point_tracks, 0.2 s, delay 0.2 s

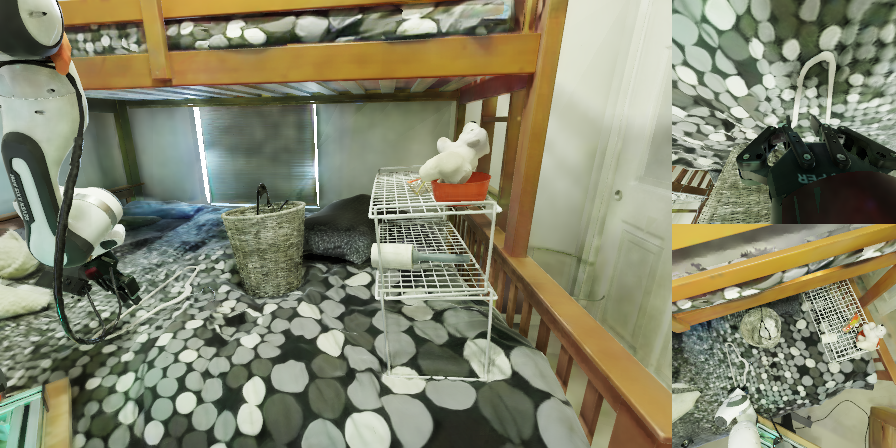R -540 197 866, 20 77 60, -92 -6 39, 41. Camera 528, -1 -95 -30
0: (102.1, 267.3, 0.794)
1: (138.7, 300.7, 0.854)
2: (123.1, 297.3, 0.878)

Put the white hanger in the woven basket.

0: (114.8, 281.2, 0.827)
1: (149.0, 312.5, 0.887)
2: (134.0, 308.9, 0.911)
